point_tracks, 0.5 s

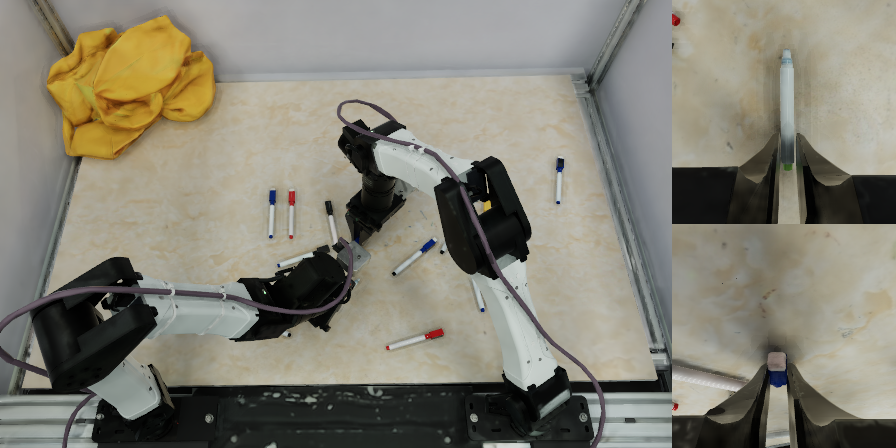R 49 26 1080, -1 55 83, 73 57 -37, 11. L -2 140 1003, 50 -9 86, 72 60 -36, 8. Camera 975, -3 -48 -87
0: (364.4, 201.5, 0.980)
1: (355.1, 233.0, 1.086)
2: (367.1, 242.4, 1.074)
10: (297.8, 317.0, 0.899)
11: (340.7, 306.8, 0.998)
12: (329.4, 296.7, 1.008)

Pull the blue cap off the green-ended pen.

0: (364.5, 201.9, 0.981)
1: (357.2, 235.2, 1.084)
2: (364.9, 241.2, 1.077)
10: (294.8, 321.2, 0.904)
11: (334.7, 309.2, 1.005)
12: (326.7, 302.2, 1.012)
